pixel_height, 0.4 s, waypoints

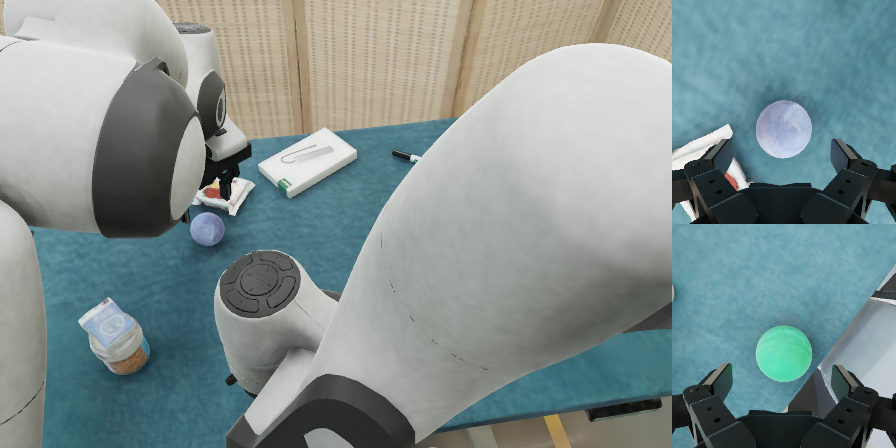R -84 684 267, -6 99 8, 65 10 -76, 85. L -237 688 623, -9 99 -13, -64 -15 -75, 85. Camera 771, 0 76 65, 100 0 0

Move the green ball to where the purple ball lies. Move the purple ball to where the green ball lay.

R276408040501500501501 L207227036500500500500
